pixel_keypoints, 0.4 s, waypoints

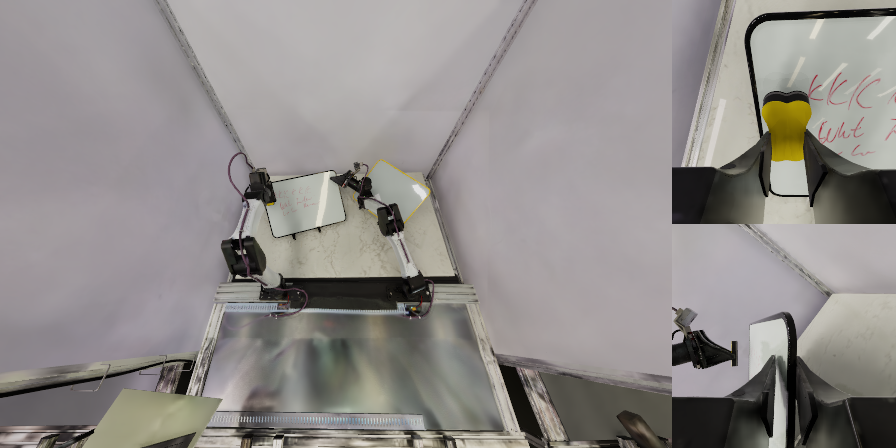R -15 -260 1064, -83 -56 4, 12 -11 99, 16. L -341 -130 953, -23 -26 94, 96 -22 17, 28. Camera 949, -2 -50 -86

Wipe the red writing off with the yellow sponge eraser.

R515449500497431508498432492 L430466502435459498430460503
